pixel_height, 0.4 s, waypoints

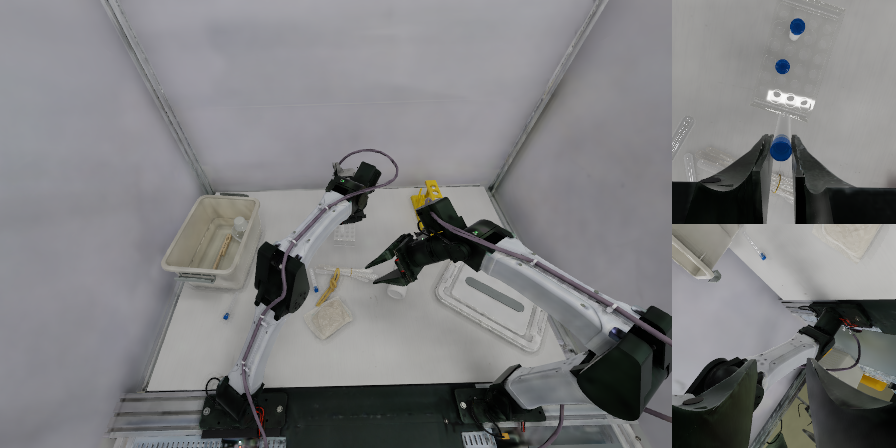R 83 571 320, -70 70 14, 47 59 -66, 33. L 22 657 562, -14 77 62, 97 -1 23, 11. Camera 802, -1 77 63, 100 2 0

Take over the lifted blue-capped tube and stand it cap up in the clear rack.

R376272230501500500501 L344220127499499502489
